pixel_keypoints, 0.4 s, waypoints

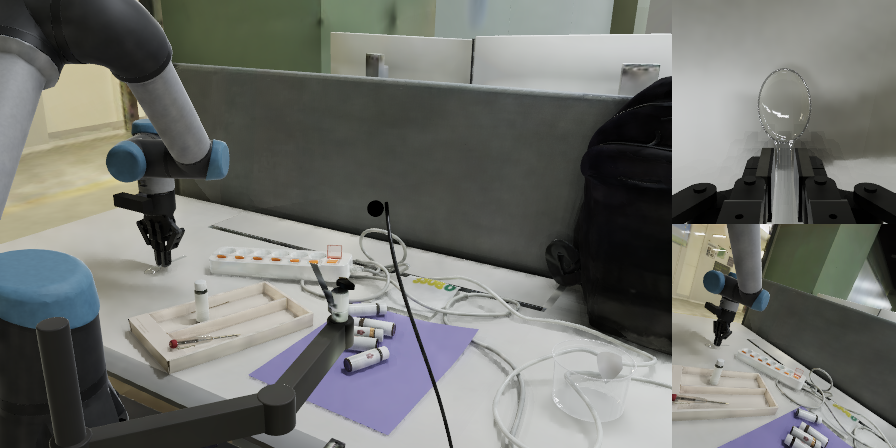R -383 73 1423, 0 95 32, -83 -18 52, 11. Camera 566, 0 -94 -33

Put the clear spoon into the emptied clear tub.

R322388470329470473324468469
